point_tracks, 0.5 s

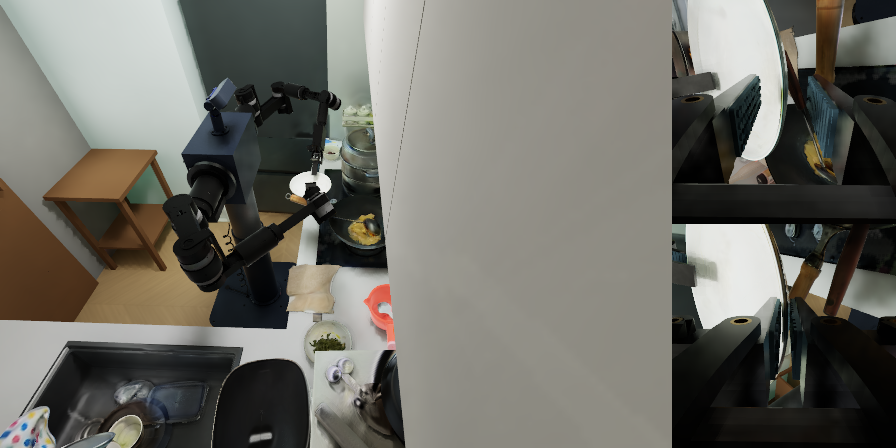R -101 -109 1333, -8 -4 100, 8 100 5, 6. L -93 -230 1445, -12 99 0, 12 2 99, 33. Camera 1159, 0 -70 -72
0: (311.7, 196.5, 1.214)
1: (311.4, 194.7, 1.333)
2: (311.9, 201.0, 1.334)
10: (318.5, 146.5, 1.445)
11: (316.4, 174.0, 1.471)
12: (314.2, 171.9, 1.419)

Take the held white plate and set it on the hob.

0: (311.7, 196.5, 1.214)
1: (311.4, 195.5, 1.333)
2: (311.8, 200.3, 1.334)
10: (318.2, 147.2, 1.445)
11: (315.8, 174.5, 1.467)
12: (314.0, 172.8, 1.422)
